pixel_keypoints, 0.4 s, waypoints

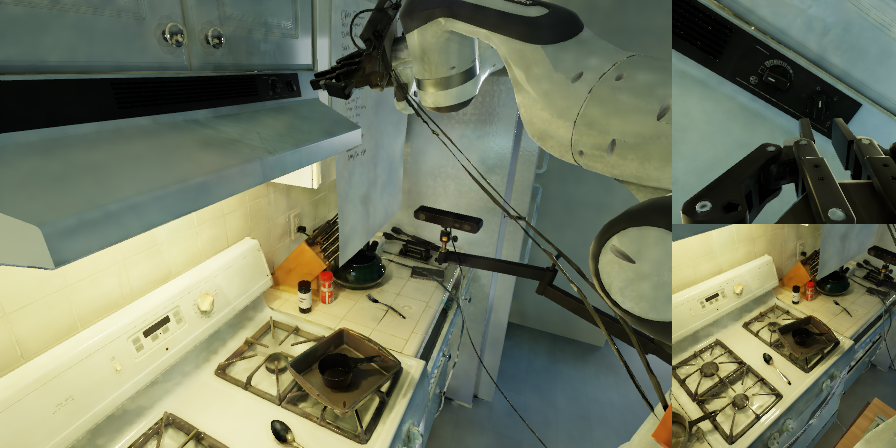R -35 -292 754, -88 -1 48, 30 -79 54, 22. Camera 763, 0 -92 -39

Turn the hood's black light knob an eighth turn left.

R510277548458299549464285544
